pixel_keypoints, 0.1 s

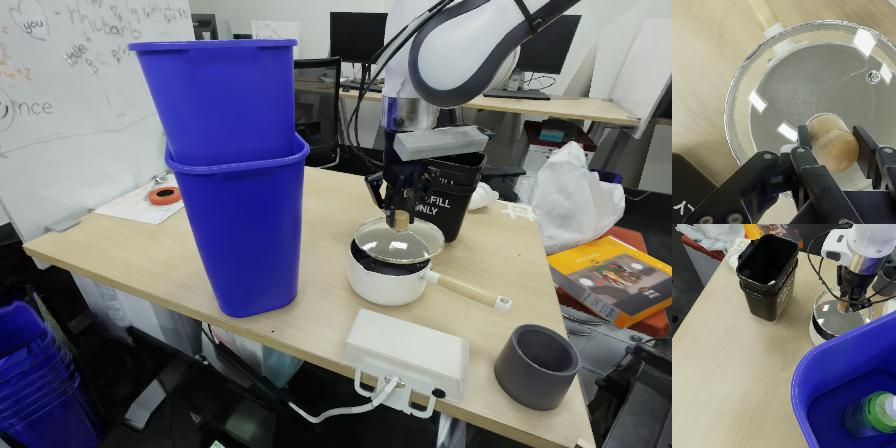R 119 -10 603, 3 88 48, -96 16 -24, 37. Camera 465, 2 -85 -53

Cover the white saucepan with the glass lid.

R564406515564495509554499523
